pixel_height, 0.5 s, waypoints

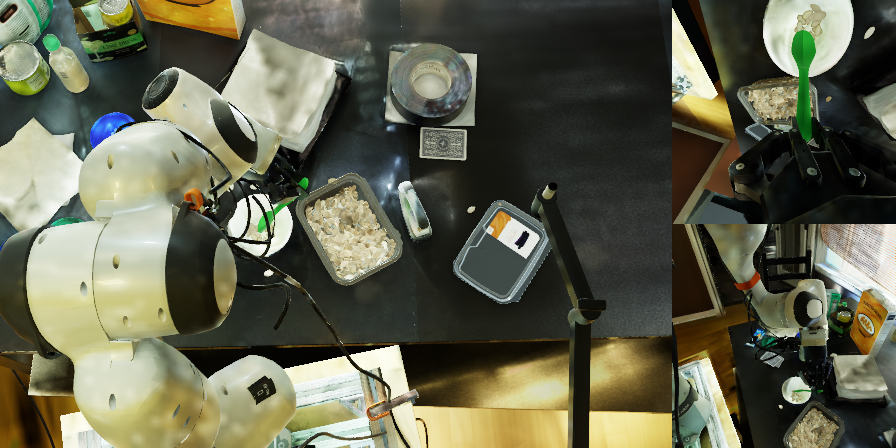R -65 1300 462, 51 85 -12, -21 26 94, 22. Camera 1450, 0 96 29, 100 0 0

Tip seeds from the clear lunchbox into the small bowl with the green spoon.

R306182159499501492478
